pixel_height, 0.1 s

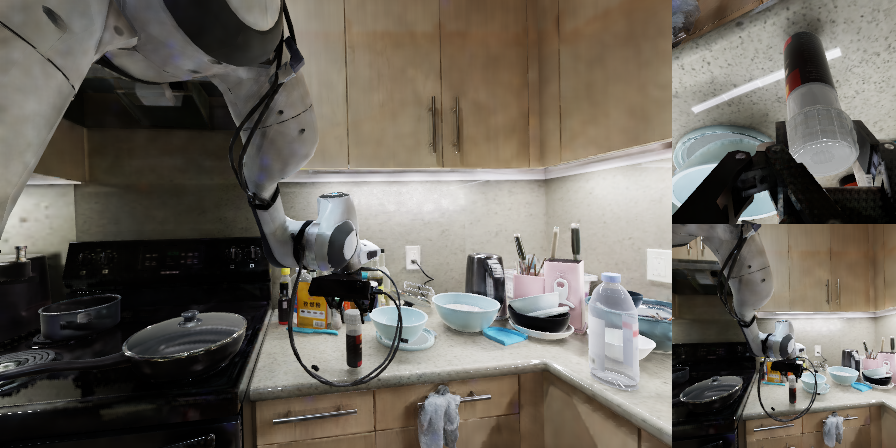R 39 260 710, 12 92 37, -95 0 31, 50. Camera 396, 0 1 100, 100 3 0

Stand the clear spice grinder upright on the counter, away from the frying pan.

R356319133503498499460
